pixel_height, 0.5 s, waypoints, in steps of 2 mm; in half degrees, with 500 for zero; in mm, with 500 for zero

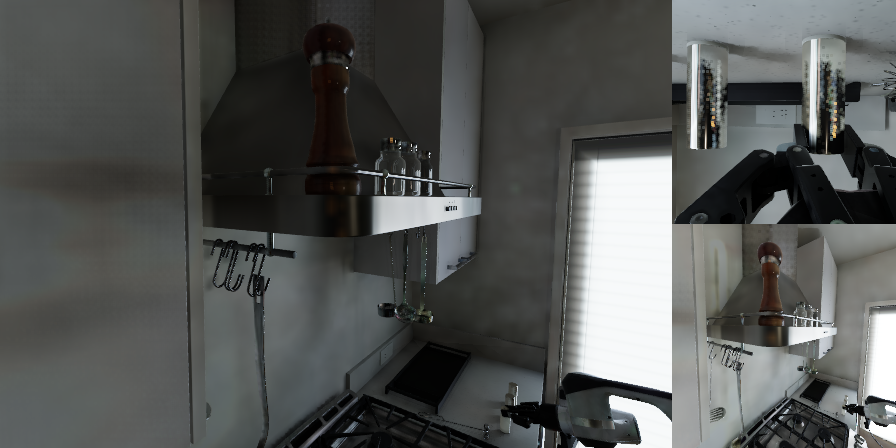R 586 723 1047, -63 34 70, -74 0 -67, 31. Camera 796, 0 8 100, 100 0 0

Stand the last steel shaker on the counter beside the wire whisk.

R507411036500501500521
